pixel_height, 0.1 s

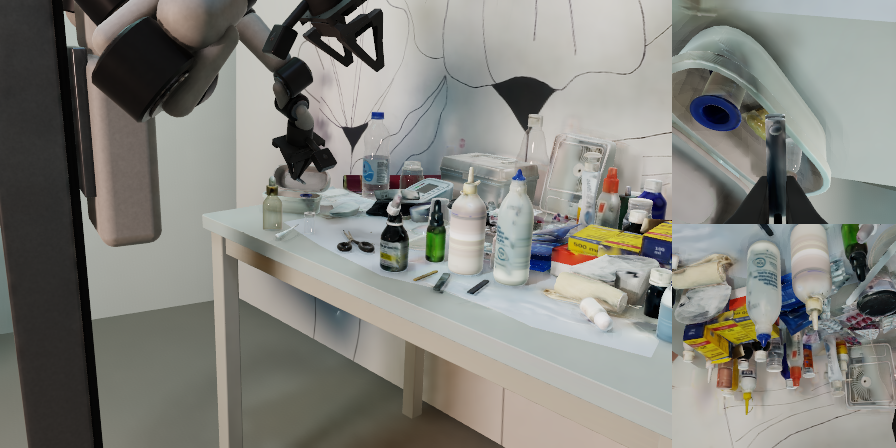R 35 32 990, 51 82 27, -44 -3 90, 89. L -87 301 1507, -11 91 39, -77 17 -61, 6. Camera 401, 0 27 96, 100 -1 0

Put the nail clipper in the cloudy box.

L294174097501498500494
